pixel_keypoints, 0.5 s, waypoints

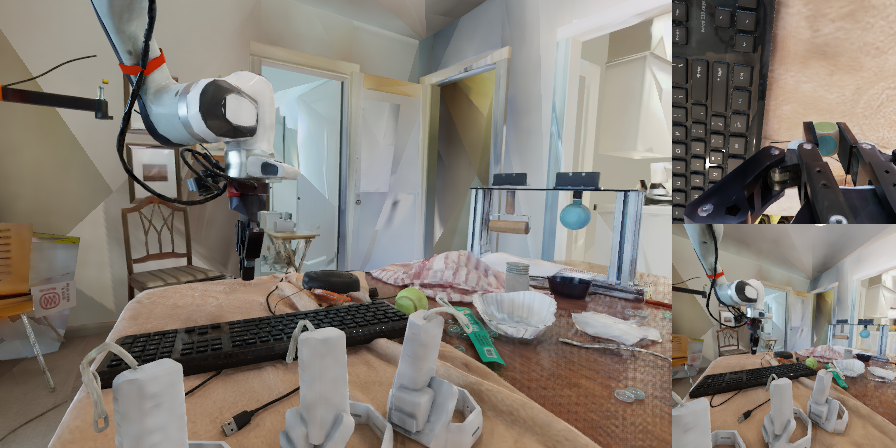R -163 88 656, -3 100 7, -44 -7 89, 20. Camera 246, 2 -100 -9

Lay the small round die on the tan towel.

R375487577375579596373576565
